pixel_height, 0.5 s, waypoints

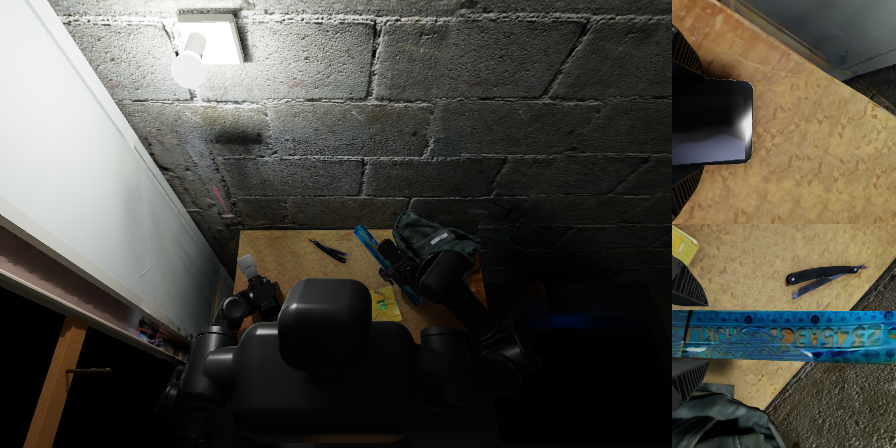R 166 1185 491, -21 84 50, 73 -20 65, 45. L -264 1313 442, -17 94 31, 87 0 48, 72. Camera 1317, -1 88 48, 100 1 0

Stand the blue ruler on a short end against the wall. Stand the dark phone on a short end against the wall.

R389262142506523512455 L256287054527511508460
